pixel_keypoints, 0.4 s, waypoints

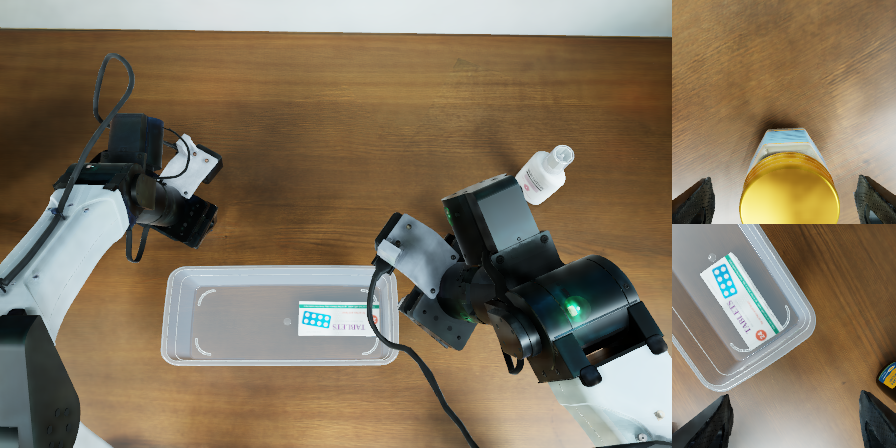R 100 73 583, -31 8 95, 55 -80 25, 61. L -226 -16 786, 12 9 99, 88 45 -15, 69. Camera 790, 0 -29 -96

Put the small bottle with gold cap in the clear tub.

R645600500566640499604549501 L321471500374498502340472497
